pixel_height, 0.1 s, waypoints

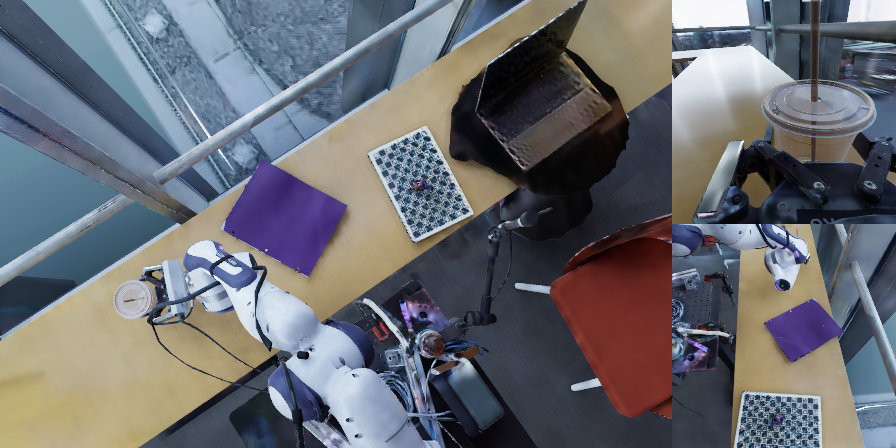R -513 1358 3, -95 21 -25, -25 2 97, 87. Camera 1430, 1 99 15, 100 -1 0

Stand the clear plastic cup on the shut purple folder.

R132300106498501515501
